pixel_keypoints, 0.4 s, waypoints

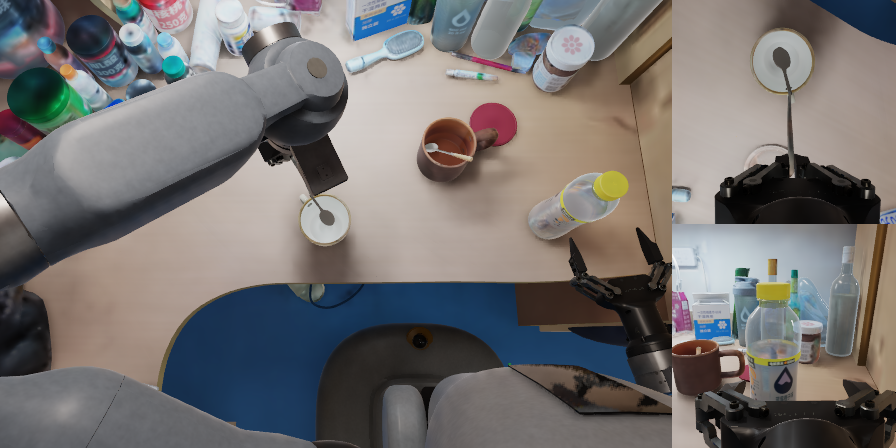R 422 13 731, -13 -88 45, 99 -15 -1, 103. L -71 -109 728, -12 4 99, -89 44 -12, 7. Camera 855, -2 -23 -97

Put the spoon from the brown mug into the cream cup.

L459385539452409534463401532
